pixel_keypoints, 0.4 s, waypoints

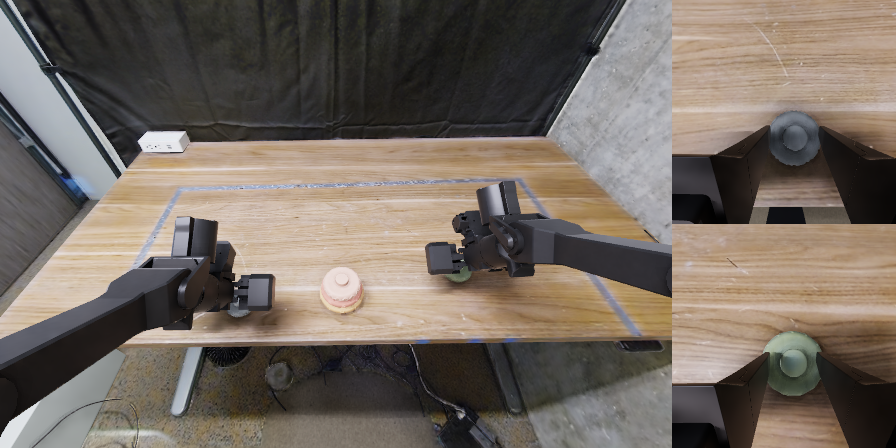R 270 82 622, -2 24 97, 100 -5 3, 42. L -200 135 562, 1 23 97, 100 -1 -1, 44. Camera 547, -1 -69 -72

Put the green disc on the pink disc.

R651547507616559506627557505 L372603500415602500385602500
